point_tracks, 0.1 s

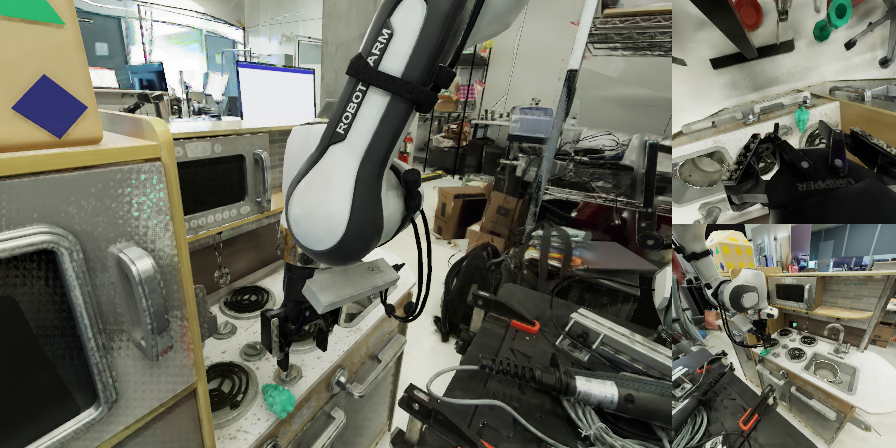R -51 204 504, -9 95 30, -74 14 -66, 67. Camera 552, 4 -93 -37
0: (308.1, 286.7, 0.468)
1: (324.7, 345.4, 0.532)
2: (279.3, 368.2, 0.476)

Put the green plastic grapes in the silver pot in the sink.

0: (303.2, 286.7, 0.470)
1: (319.9, 344.9, 0.535)
2: (273.2, 367.1, 0.478)
